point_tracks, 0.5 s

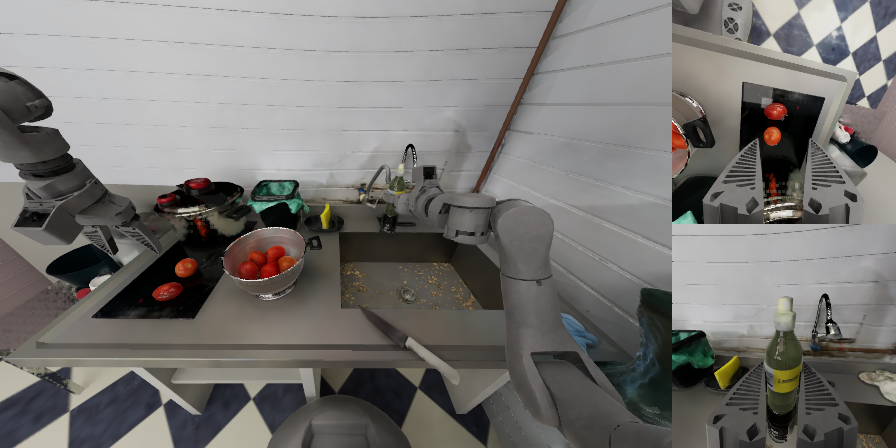R 206 -99 661, -10 -25 96, 100 -4 9, 60. L -515 66 484, -19 66 73, -97 -1 -24, 84. Base. Camera 514, 1 -84 -54
0: (411.0, 200.4, 0.545)
1: (383.6, 196.2, 0.657)
2: (405.6, 195.6, 0.664)
10: (102.4, 217.5, 0.396)
11: (110.2, 249.8, 0.471)
12: (159.7, 249.1, 0.496)
base: (0.000, 0.000, 0.000)

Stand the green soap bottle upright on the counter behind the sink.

0: (446.1, 210.2, 0.560)
1: (418.4, 203.7, 0.678)
2: (439.3, 204.4, 0.675)
10: (102.4, 217.4, 0.396)
11: (110.1, 249.8, 0.471)
12: (160.0, 249.0, 0.496)
